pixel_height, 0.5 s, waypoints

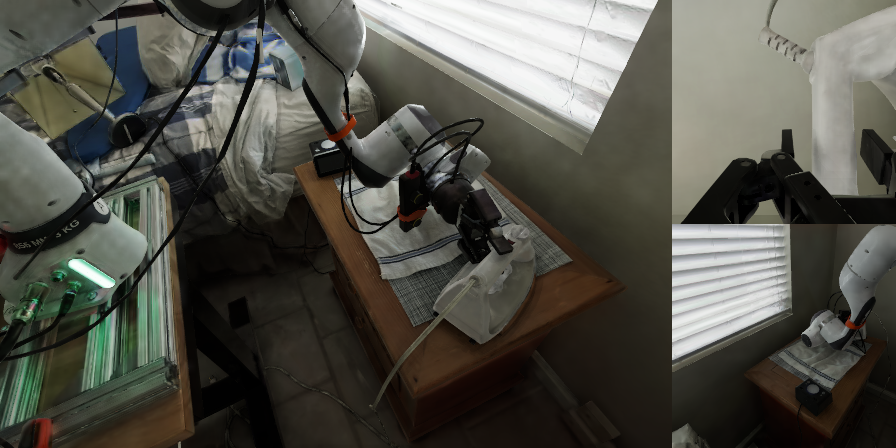R 189 444 299, 23 0 -97, -1 100 0, 53. Camera 832, -11 73 67, 99 15 0

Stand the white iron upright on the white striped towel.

R500262385501498500499
